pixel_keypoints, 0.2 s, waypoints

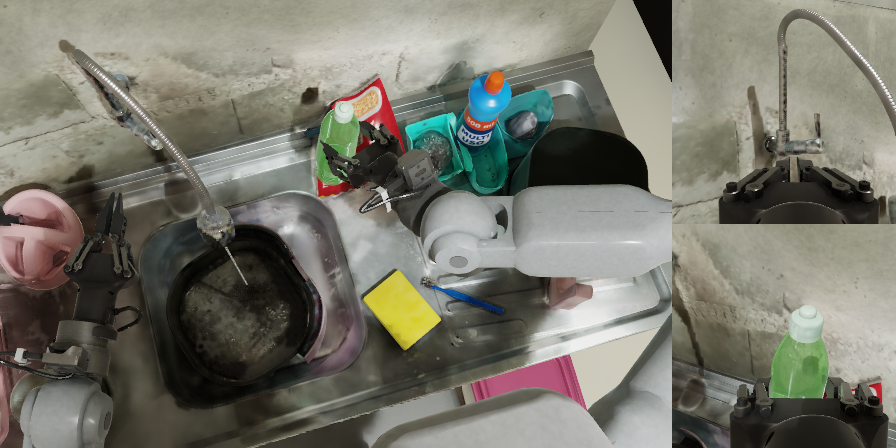R 4 -140 1086, -50 -49 71, 80 -57 18, 58. L -298 -33 946, 8 -95 30, 100 8 -3, 10. Camera 1238, 0 -29 -96

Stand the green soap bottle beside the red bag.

R499412518451376520470356513 L276624528314505542276501543
